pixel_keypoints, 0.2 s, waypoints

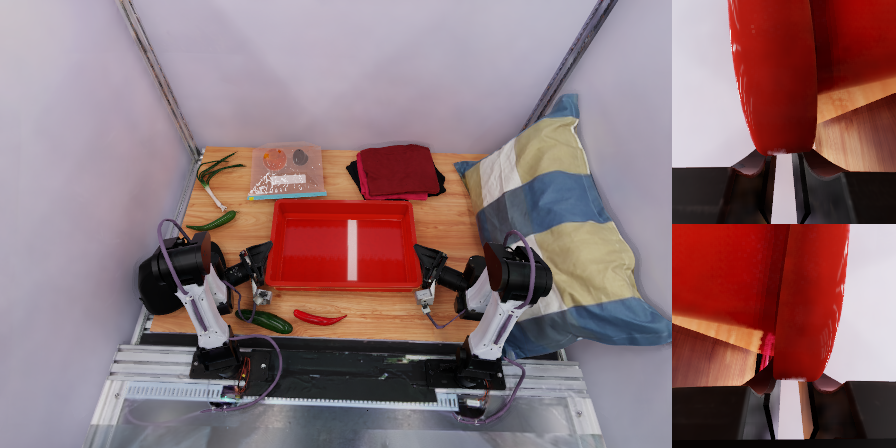R 237 79 1037, -84 -37 39, -15 -53 -83, 14. L -195 71 1039, 85 -38 37, -13 52 84, 13. Camera 995, 1 -53 -85

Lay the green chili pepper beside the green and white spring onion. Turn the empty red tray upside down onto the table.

R620566500580542495580538506 L396564497435541493435536503
